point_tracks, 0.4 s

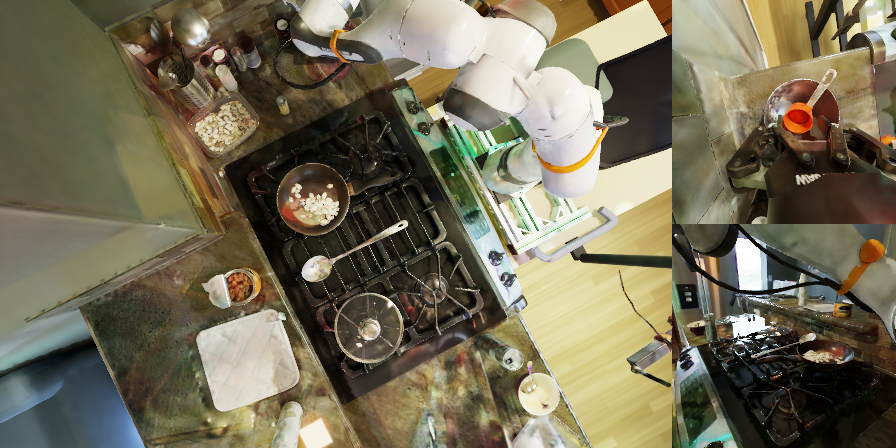R 0 -554 1047, 26 -1 96, 26 96 -6, 64. Camera 1058, 0 -6 -100
0: (323.9, 16.1, 0.931)
1: (332.3, 25.4, 1.049)
2: (339.5, 51.7, 1.044)

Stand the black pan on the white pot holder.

0: (322.1, -3.2, 0.832)
1: (332.3, 10.6, 0.951)
2: (339.1, 39.5, 0.945)
